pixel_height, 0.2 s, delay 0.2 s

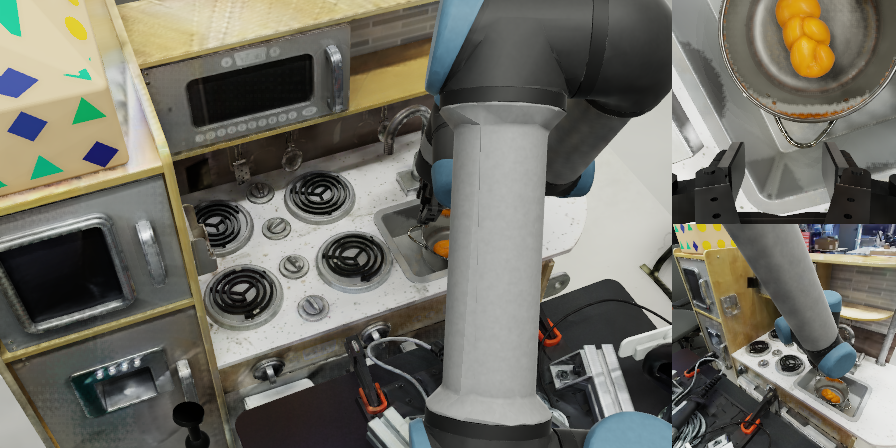R 155 993 933, -10 98 16, -4 15 -99, 46. Camera 1121, 0 75 67, 100 0 0

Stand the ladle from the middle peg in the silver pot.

R411198141505513507500
